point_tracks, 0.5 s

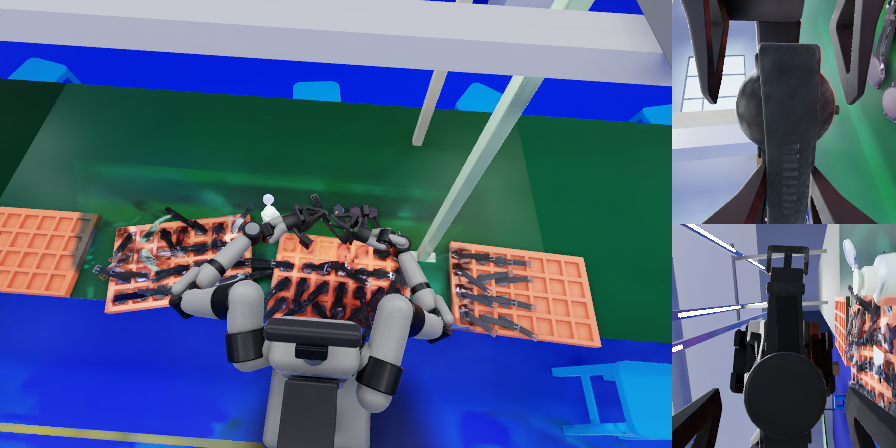R -11 -7 1252, -93 -38 6, -14 49 86, 65. L -54 -37 1264, 90 -27 35, -17 52 84, 21. Camera 1303, 2 -46 -89
0: (365.3, 235.3, 1.245)
1: (334.5, 215.8, 1.215)
2: (331.2, 228.0, 1.289)
10: (287.7, 222.8, 1.222)
11: (319.5, 216.6, 1.281)
12: (321.1, 210.1, 1.247)

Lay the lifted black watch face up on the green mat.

0: (361.4, 233.4, 1.243)
1: (330.5, 214.0, 1.214)
2: (327.5, 226.3, 1.288)
10: (287.5, 222.7, 1.226)
11: (320.0, 214.6, 1.273)
12: (320.7, 210.9, 1.252)
